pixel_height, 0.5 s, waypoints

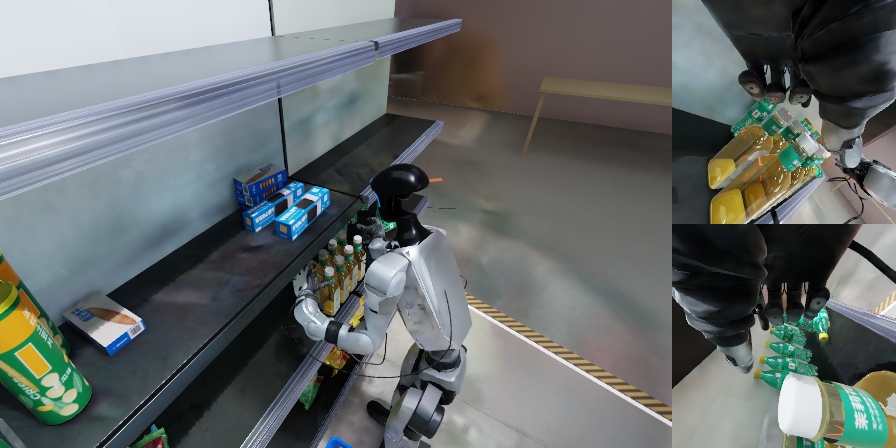R 105 729 1040, -75 8 66, -67 -3 -75, 48, tips -7 -65 144, -7 -133 142, 8 -81 91, 20 -85 88, 33 -89 77. L -53 741 767, 63 61 49, -49 -19 85, 62, tips -44 76 112, -36 162 108, -15 99 72, 1 101 74, 16 98 65. Camera 953, 0 57 82, 100 0 0

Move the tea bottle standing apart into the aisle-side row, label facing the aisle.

done
